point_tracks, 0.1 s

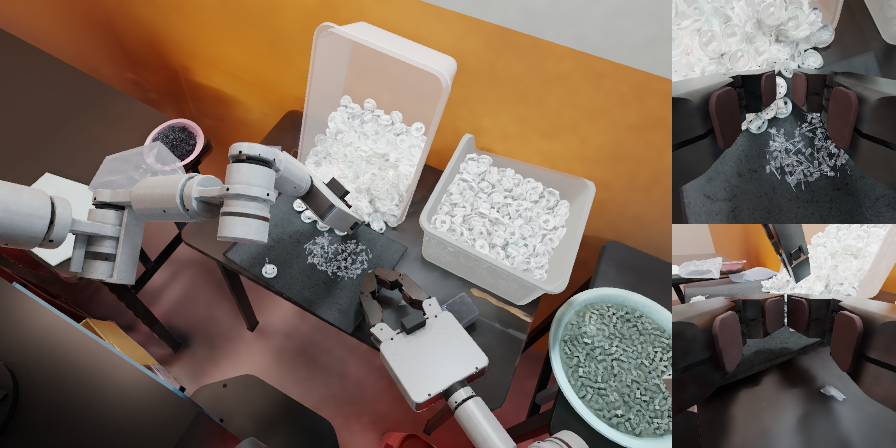R 77 109 959, -44 -61 66, 90 -36 26, 12. L 33 -21 1036, 32 16 93, 63 70 -34, 27. Camera 932, 0 -53 -85
0: (402.8, 318.1, 0.880)
1: (365.8, 278.5, 0.955)
2: (379.2, 272.7, 0.963)
10: (333.1, 204.4, 0.924)
11: (357.2, 221.9, 1.028)
12: (343.9, 207.6, 1.044)

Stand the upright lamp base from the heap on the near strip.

0: (402.8, 318.1, 0.880)
1: (365.9, 278.5, 0.955)
2: (379.0, 272.8, 0.963)
10: (332.6, 205.4, 0.927)
11: (354.6, 220.5, 1.033)
12: (345.5, 210.7, 1.044)
